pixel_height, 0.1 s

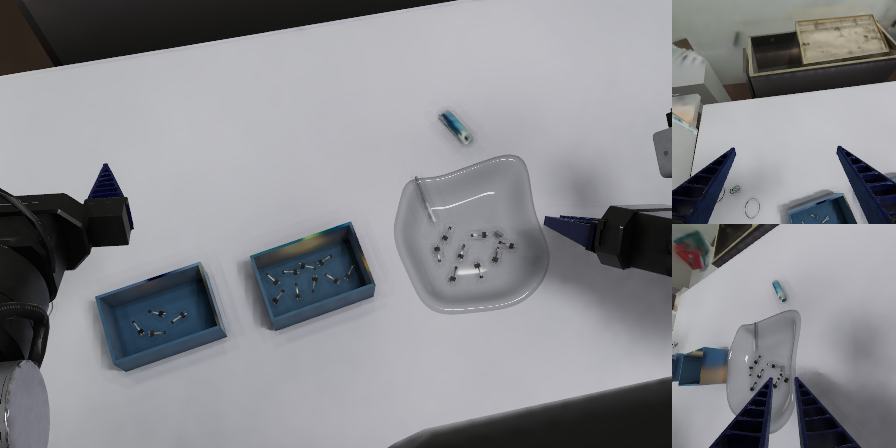R 228 807 264, -62 63 45, 77 59 23, 23. L -245 649 252, -5 59 81, 100 0 6, 103. Camera 872, 0 95 31, 100 0 0

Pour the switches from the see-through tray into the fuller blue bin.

R568229060499503505501
